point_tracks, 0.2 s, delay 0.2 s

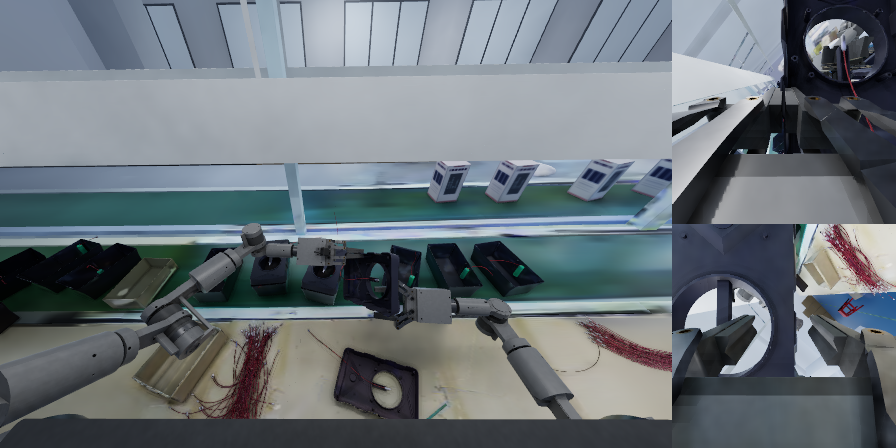R 119 228 626, -100 -4 4, -4 99 -16, 60. L 76 97 707, 100 3 -10, -4 99 -16, 3. Base. Camera 901, -1 -77 -64
0: (418.5, 304.3, 0.622)
1: (376.9, 288.1, 0.633)
2: (376.6, 316.7, 0.620)
10: (323.1, 252.1, 0.719)
11: (359.2, 257.0, 0.706)
12: (359.3, 250.0, 0.709)
base: (0.000, 0.000, 0.000)

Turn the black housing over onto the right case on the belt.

0: (417.1, 304.4, 0.622)
1: (375.4, 298.9, 0.628)
2: (375.3, 306.1, 0.625)
10: (323.1, 251.9, 0.719)
11: (359.1, 256.2, 0.706)
12: (359.3, 250.1, 0.709)
